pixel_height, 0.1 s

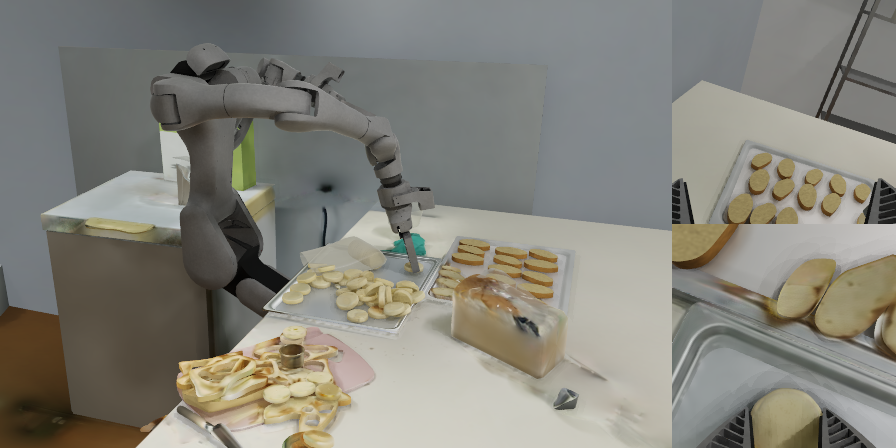R 213 778 1814, 27 96 1, 4 0 -100, 43. L 115 434 2079, 88 34 -33, -23 -30 -93, 119. Camera 803, 0 34 94, 100 0 0

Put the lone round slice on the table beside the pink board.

R414256051500500500501
